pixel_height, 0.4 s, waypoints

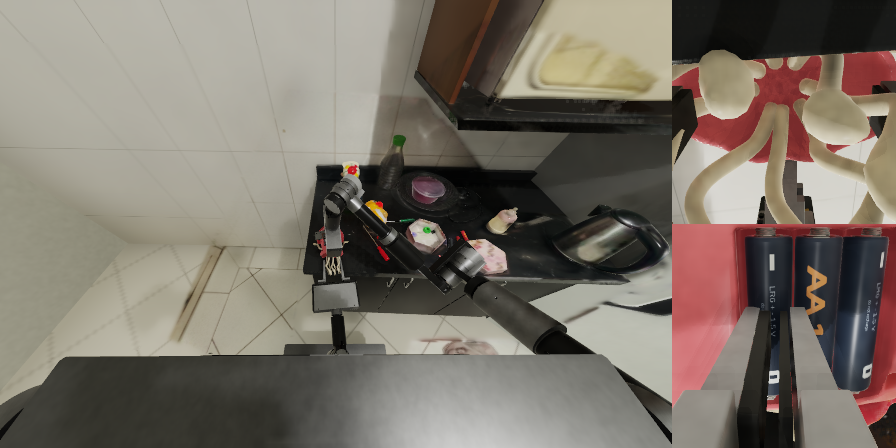R -16 594 391, -4 96 27, -9 -28 96, 2. L -10 641 326, -9 -7 99, -100 0 -9, 52. Base. Head 0 52. Camera 665, 0 78 63, 100 0 0

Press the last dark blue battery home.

R331236105493501498542 L333268021499500500527 B500500500 E500500
